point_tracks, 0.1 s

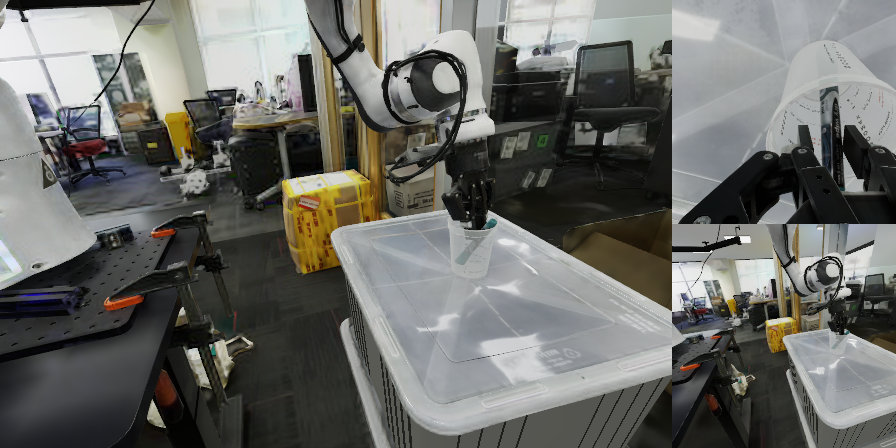R 266 13 618, 21 96 19, 80 -28 52, 30. Camera 380, -9 -91 -41
0: (467.1, 168.3, 0.596)
1: (468.1, 234.7, 0.605)
2: (483.4, 227.0, 0.631)

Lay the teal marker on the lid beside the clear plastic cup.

0: (468.7, 168.8, 0.597)
1: (470.6, 234.9, 0.608)
2: (485.9, 226.5, 0.634)
